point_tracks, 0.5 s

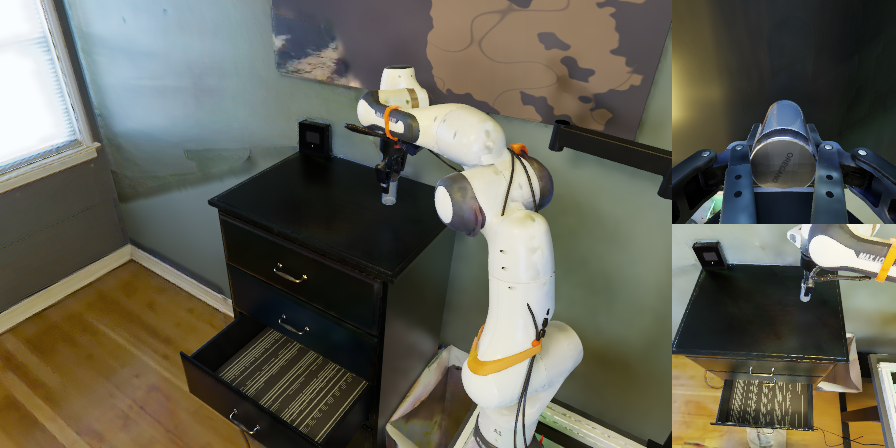R 156 -108 1445, 0 83 55, 60 -44 67, 44. Camera 791, 0 -84 -55
0: (392.6, 148.7, 1.378)
1: (383.9, 191.2, 1.423)
2: (395.7, 182.5, 1.466)

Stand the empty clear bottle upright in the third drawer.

0: (392.7, 145.8, 1.375)
1: (387.9, 185.9, 1.432)
2: (392.4, 182.6, 1.448)
